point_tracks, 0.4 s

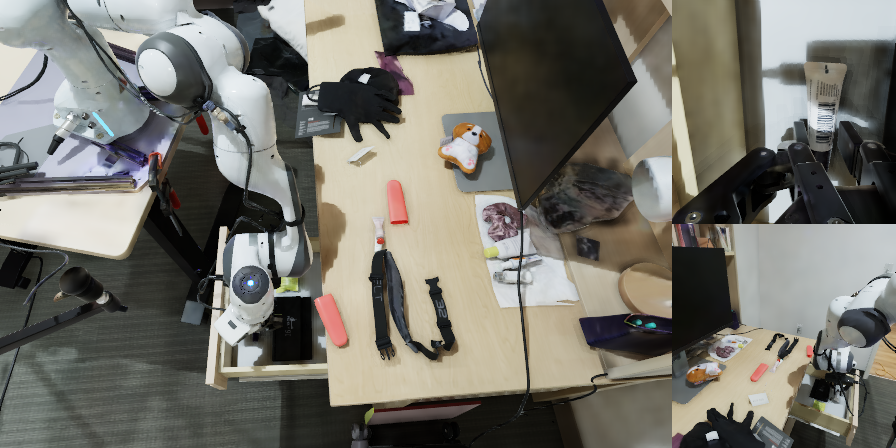R -206 269 1106, -13 45 88, 99 3 13, 27. Camera 919, 0 -45 -89
0: (254.5, 316.2, 1.001)
1: (246.7, 328.7, 1.103)
2: (265.3, 328.7, 1.109)

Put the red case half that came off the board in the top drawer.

0: (258.0, 305.3, 0.929)
1: (247.2, 319.5, 1.031)
2: (270.2, 319.4, 1.039)
